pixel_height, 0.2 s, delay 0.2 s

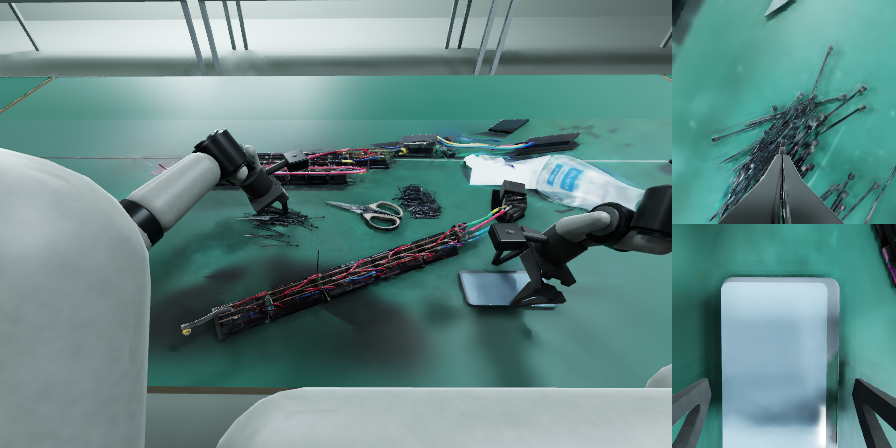R 302 499 348, -42 91 1, 2 0 100, 90. L -121 496 534, 37 91 20, 47 0 -88, 1. Base. Camera 524, -1 71 70, 100 1 0

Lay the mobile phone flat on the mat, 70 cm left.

R507281025500500500499 L286208026500500500499 B500500500
